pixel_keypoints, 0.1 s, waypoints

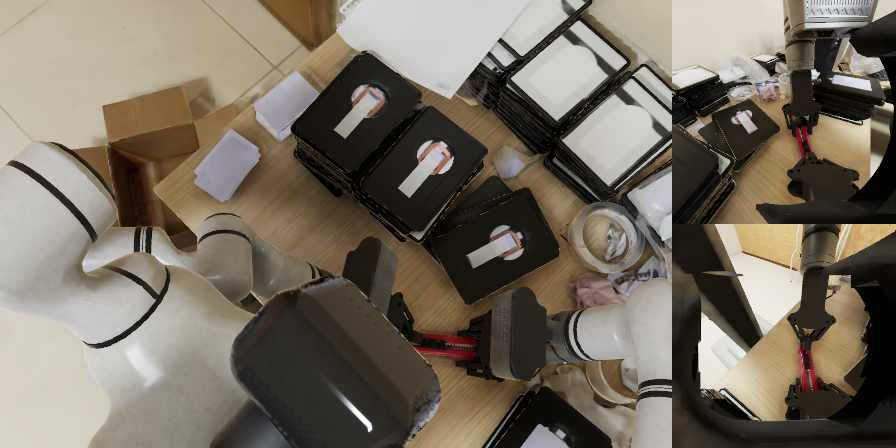R 178 168 989, -48 22 85, 11 -95 31, 34. L 104 152 980, 69 38 62, -24 92 -30, 0. Camera 1011, 0 -31 -95

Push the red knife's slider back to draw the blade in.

R692675500630697506631674495 L519629503578681502581659502
